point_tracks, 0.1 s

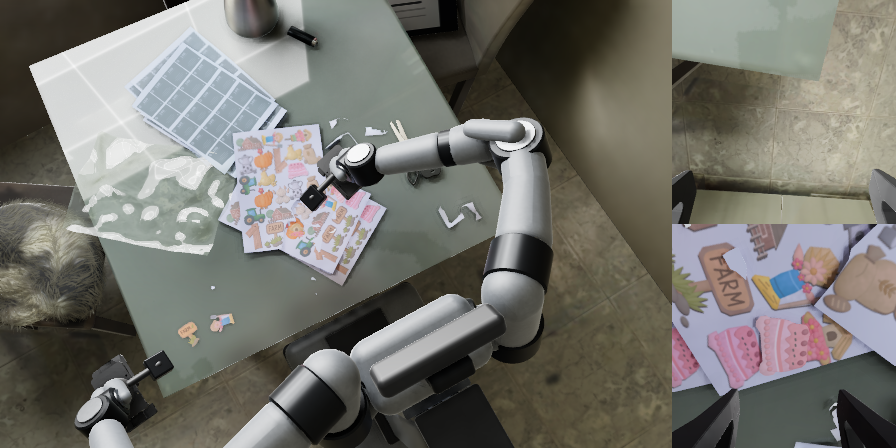R 16 -92 1385, 1 24 97, -69 -70 17, 49. L -405 338 1238, 0 24 97, 59 79 -19, 87. Camera 1391, 0 -24 -97
0: (343.5, 165.3, 1.268)
1: (353.9, 193.5, 1.379)
2: (332.5, 172.4, 1.391)
10: (113.2, 394.0, 1.122)
11: (148.1, 415.0, 1.228)
12: (120.3, 370.4, 1.248)

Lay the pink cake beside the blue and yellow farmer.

0: (343.6, 165.6, 1.270)
1: (354.0, 193.8, 1.381)
2: (332.4, 172.4, 1.393)
10: (113.2, 394.2, 1.122)
11: (148.3, 415.3, 1.228)
12: (120.1, 370.3, 1.249)
